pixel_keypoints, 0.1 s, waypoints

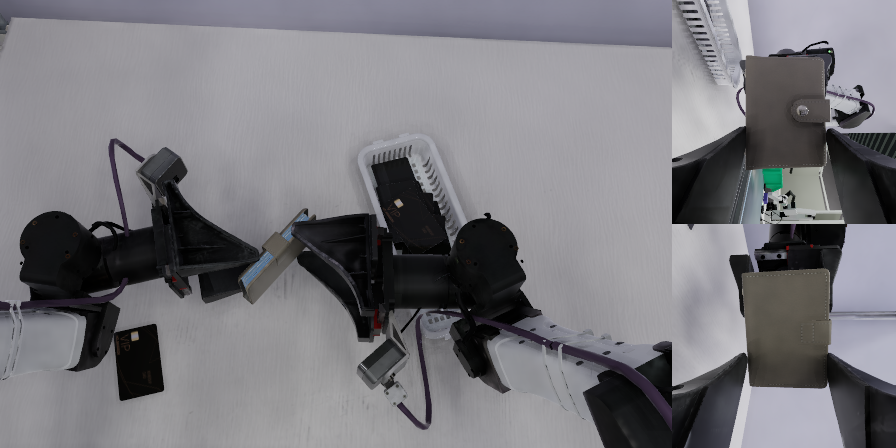R -31 29 648, -100 0 1, -1 -42 -91, 75. L -91 41 643, 97 -22 7, -2 -38 -92, 75. Camera 752, 0 -38 -92

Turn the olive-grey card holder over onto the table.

R581539496471557487468516502 L304600491410547499421582483
